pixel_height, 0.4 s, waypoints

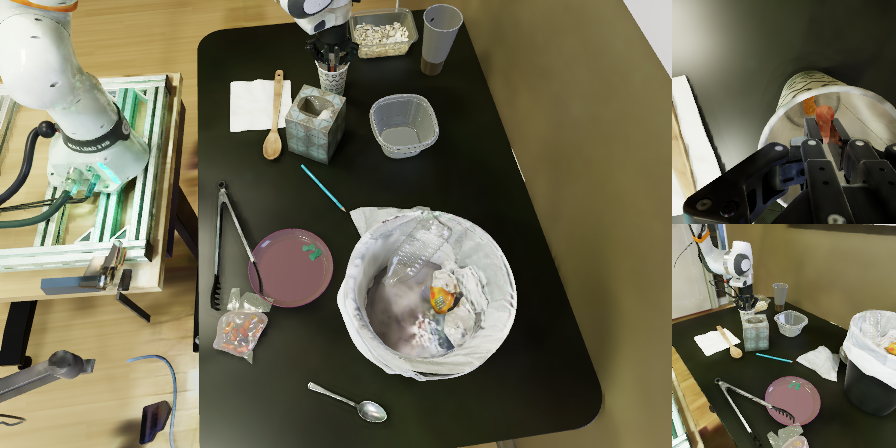R -13 912 917, -1 100 0, 99 1 -14, 14. Camera 994, 0 89 45, 100 0 0

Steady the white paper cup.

R333069082500500499487
